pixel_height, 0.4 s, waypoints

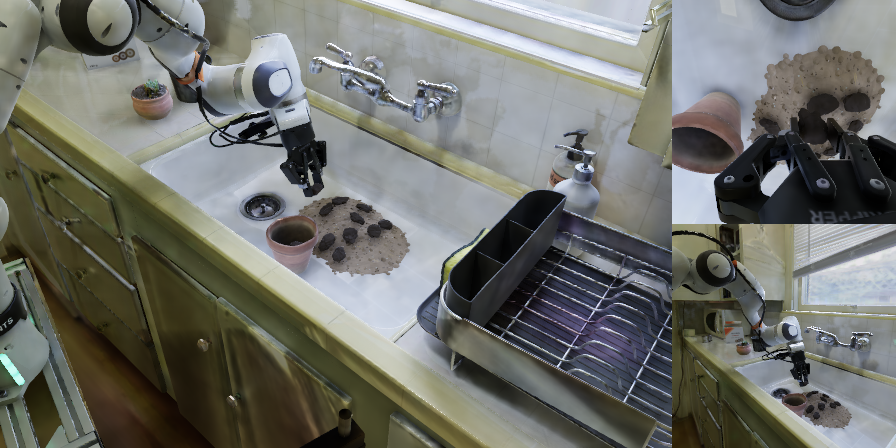R -53 817 1132, 25 94 -21, 58 3 81, 33. Camera 918, 0 63 78, 100 0 0

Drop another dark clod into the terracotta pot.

R298190153498501502467
